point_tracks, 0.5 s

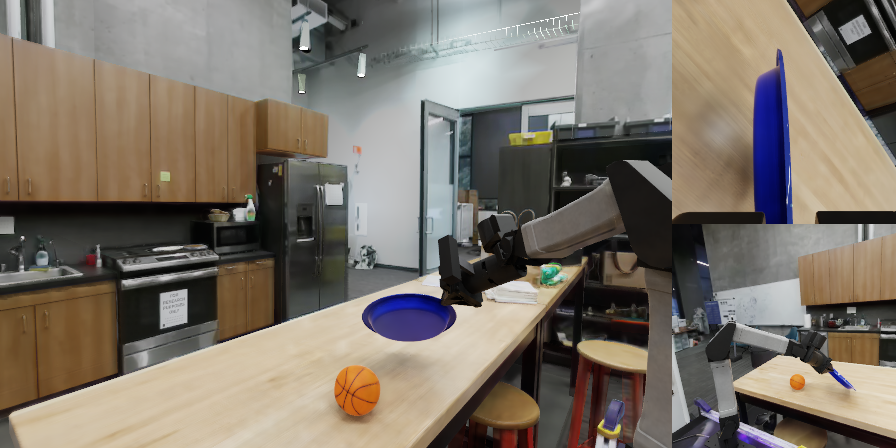R 245 173 788, -62 44 65, 12 -77 63, 2. Camera 406, 2 -100 -7
0: (495.6, 284.3, 0.709)
1: (446.8, 306.6, 0.781)
2: (446.0, 297.7, 0.794)

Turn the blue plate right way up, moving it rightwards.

0: (477.8, 305.3, 0.738)
1: (436.4, 320.4, 0.826)
2: (433.9, 311.7, 0.833)
